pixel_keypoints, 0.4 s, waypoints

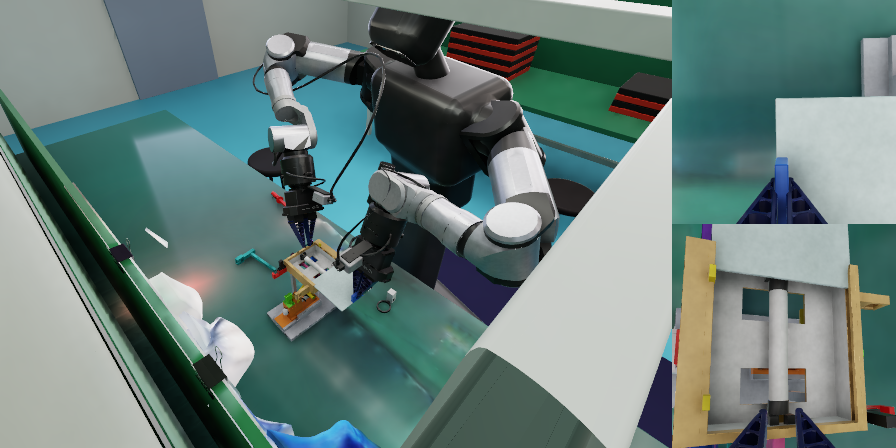R -79 53 979, 17 98 7, -68 17 -72, 18. L 50 168 861, -32 87 37, -68 -48 56, 7. Camera 871, 0 -76 -65

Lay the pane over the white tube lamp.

R463464500475528497467531503 L530532519511592516517598520
